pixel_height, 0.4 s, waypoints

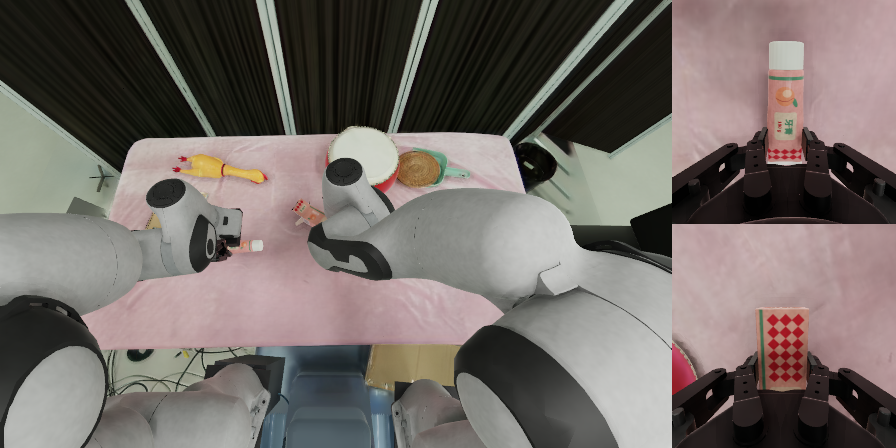R 22 786 288, 1 100 0, -51 1 -86, 44. L -304 791 245, 0 100 0, 3 0 -100, 35. Camera 857, 1 93 37, 100 -1 0

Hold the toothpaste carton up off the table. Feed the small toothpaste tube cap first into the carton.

R350240092500478501460 L243245086499506500465
